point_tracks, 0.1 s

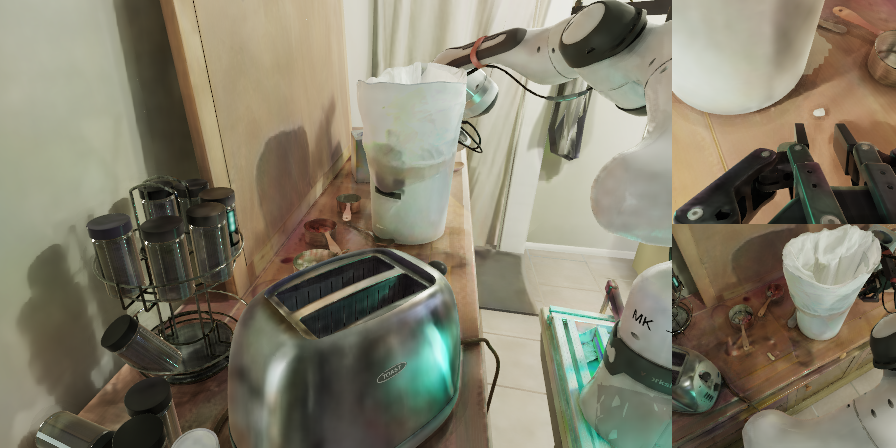R 180 -95 1064, -48 84 -25, -77 -27 57, 25. Camera 426, -2 -90 -43
0: (427.6, 148.4, 1.094)
1: (415.5, 188.4, 1.051)
2: (399.8, 184.5, 1.077)

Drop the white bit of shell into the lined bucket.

0: (425.1, 147.6, 1.095)
1: (411.8, 186.2, 1.049)
2: (396.5, 182.6, 1.075)
